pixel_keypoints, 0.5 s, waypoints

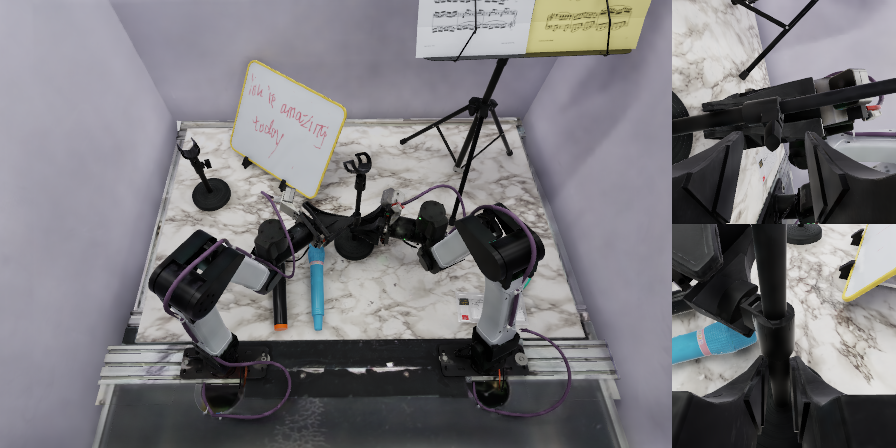R 52 4 982, -97 -21 14, 25 -84 48, 16. L 19 -4 928, 77 -55 32, 17 -31 -94, 49. Camera 949, -1 -50 -87

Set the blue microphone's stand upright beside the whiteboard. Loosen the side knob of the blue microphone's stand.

R567527511520520521521512514 L468541498511491492505506502
